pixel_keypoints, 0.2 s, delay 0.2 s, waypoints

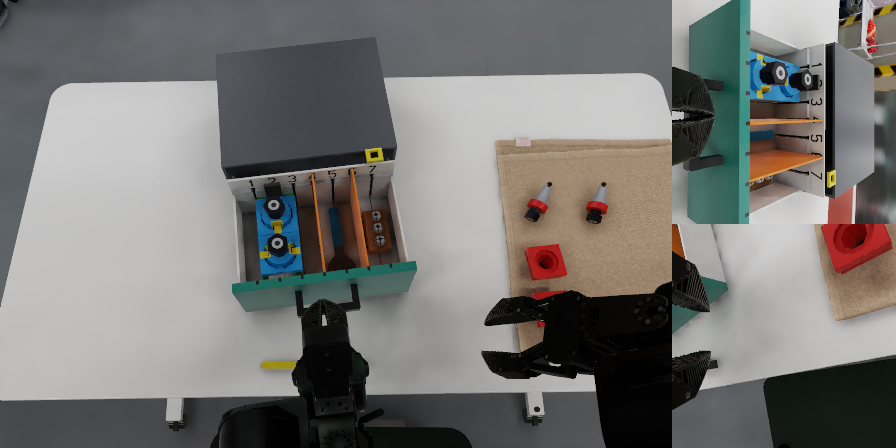R 204 153 713, -48 22 85, -25 89 -38, 37. L -19 118 747, -10 -52 85, 99 -12 4, 0. Camera 850, -1 -39 -92

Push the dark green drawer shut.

R726664499653641498648699500 L488667528490578523476581524
